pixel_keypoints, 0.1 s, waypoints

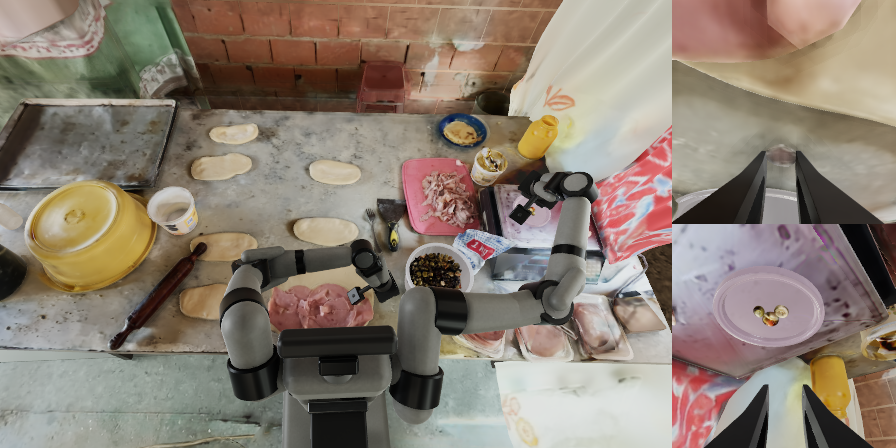R 585 -80 1074, 33 15 93, -71 -61 35, 20. L 163 203 1149, 32 36 88, -37 -80 47, 18. Camera 1102, 1 -51 -86

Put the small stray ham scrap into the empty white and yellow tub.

R706444500707466498691452502 L544581499549589498553601501
